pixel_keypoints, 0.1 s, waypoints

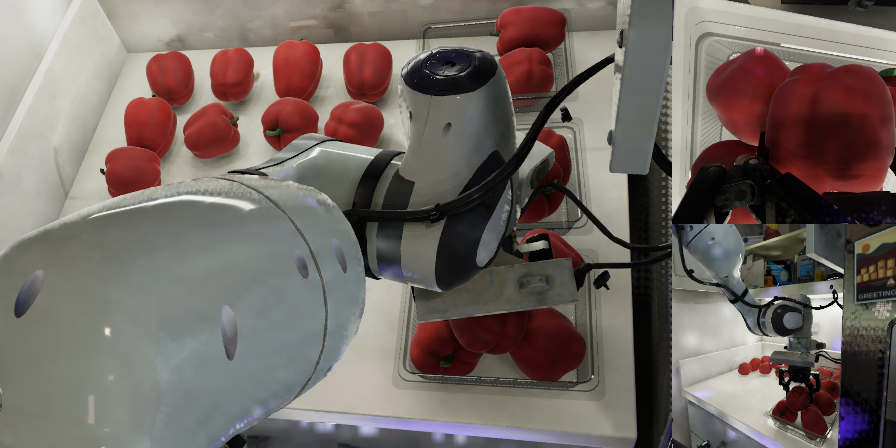R 162 89 817, 23 59 77, -97 15 18, 79. Camera 848, -21 -56 -80

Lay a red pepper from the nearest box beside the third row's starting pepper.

R632518471673610479617621471
